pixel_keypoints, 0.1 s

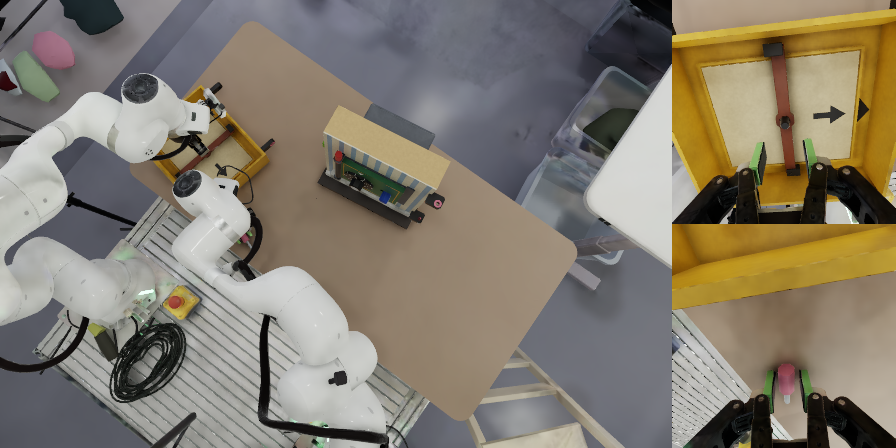R -263 32 1258, 15 35 92, 82 -57 8, 25. L -379 -218 1211, 1 14 99, 69 72 -11, 40. Camera 1267, 0 -14 -99

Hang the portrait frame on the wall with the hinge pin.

R392494500405519501410514499 L346358500368391500356372500
